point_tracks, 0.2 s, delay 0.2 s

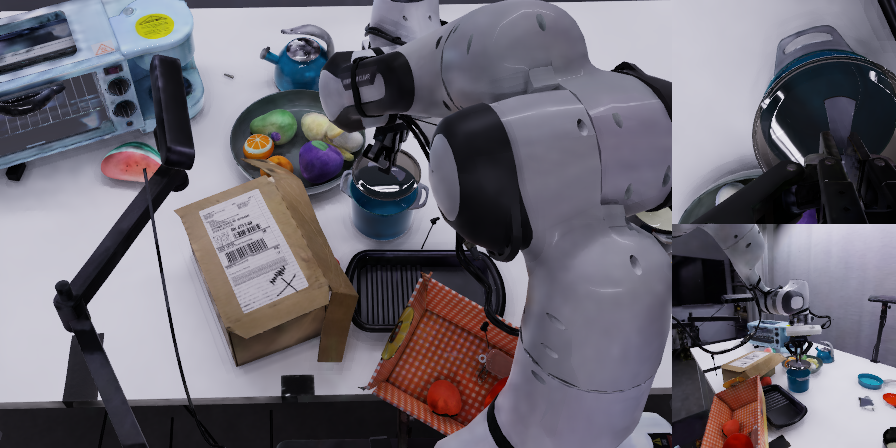R 82 -96 1253, -2 57 82, -53 69 -50, 12. Camera 1095, 0 -59 -80
0: (393.4, 111.9, 1.154)
1: (392.2, 157.4, 1.260)
2: (382.5, 170.3, 1.245)

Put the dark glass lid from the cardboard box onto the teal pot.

0: (391.3, 121.3, 1.172)
1: (388.5, 167.8, 1.275)
2: (382.4, 176.0, 1.265)
